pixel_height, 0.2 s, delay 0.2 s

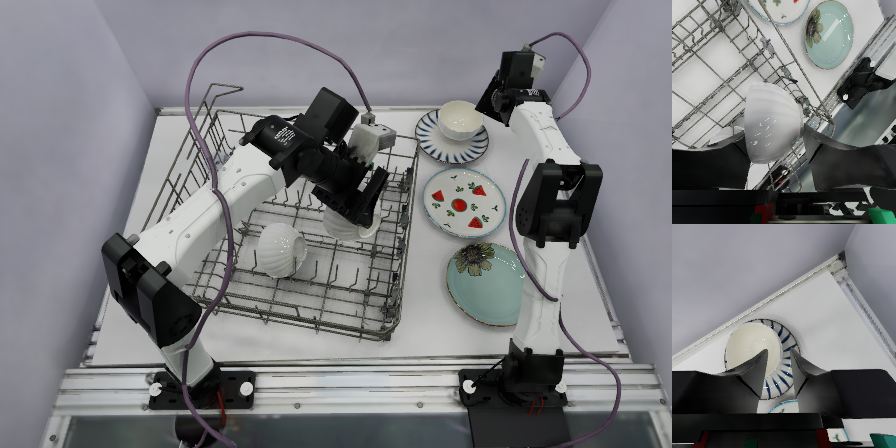R 398 729 760, 27 60 75, 88 17 -45, 36. L 37 614 383, 57 80 17, 63 -29 -72, 63. Camera 856, 0 87 50, 100 0 0

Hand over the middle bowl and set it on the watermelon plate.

R493108129500500500500 L367203243539514529477
